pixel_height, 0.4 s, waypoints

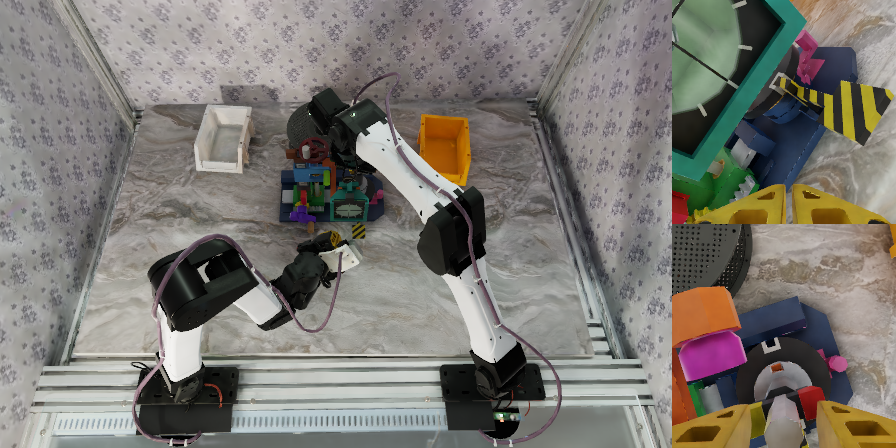R 39 783 604, 15 89 44, 96 -1 -30, 27. L -16 878 465, 41 27 87, 55 69 -47, 0. Camera 947, -1 87 49, 100 1 0

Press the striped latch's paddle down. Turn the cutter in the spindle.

R354160164500500501501 L335237068501500500500
